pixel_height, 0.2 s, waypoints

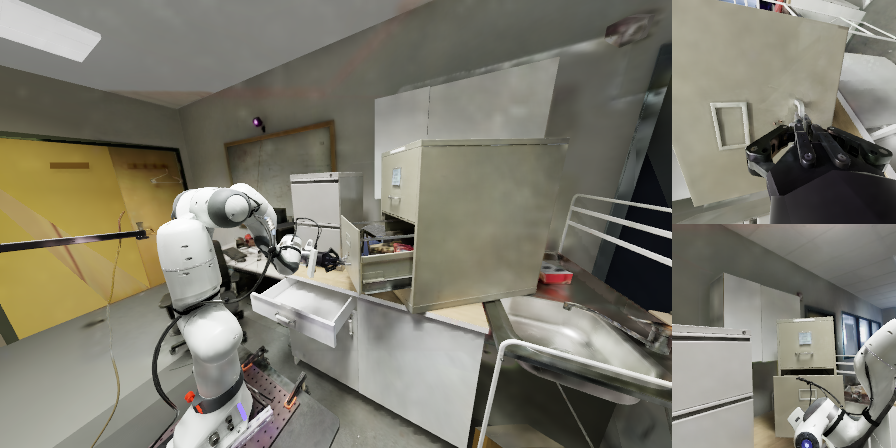R 19 417 896, 96 24 11, -23 97 -5, 11. Camera 637, -1 23 97, 100 4 0

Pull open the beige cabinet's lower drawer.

R322264222502496500489
